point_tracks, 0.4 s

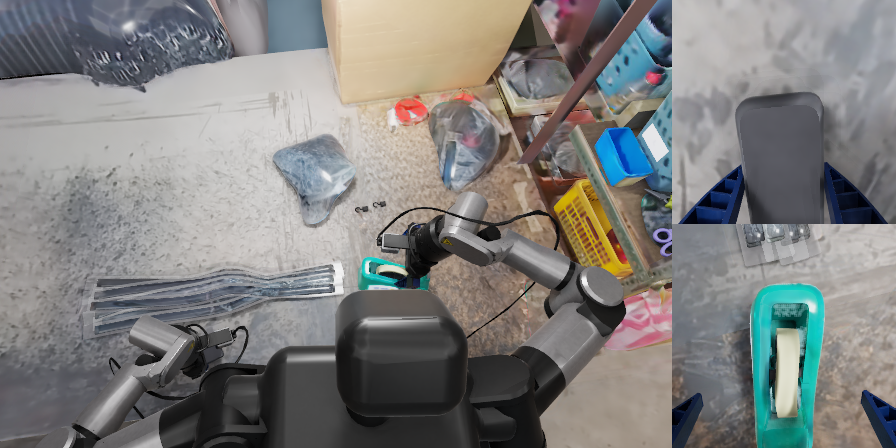R 167 104 1106, -35 36 87, 9 -91 41, 101. L -362 359 1141, 1 41 91, 42 82 -38, 48. Camera 1218, 0 -42 -91
0: (424.0, 249.8, 1.002)
1: (399.2, 286.3, 1.081)
2: (400.5, 242.3, 1.131)
10: (186.8, 350.9, 1.032)
11: (205.2, 369.2, 1.129)
12: (197.7, 345.5, 1.154)

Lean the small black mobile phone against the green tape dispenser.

0: (424.0, 249.8, 1.002)
1: (399.1, 286.5, 1.081)
2: (400.4, 242.2, 1.132)
10: (182.0, 349.3, 1.002)
11: (198.5, 360.2, 1.107)
12: (195.9, 351.8, 1.116)
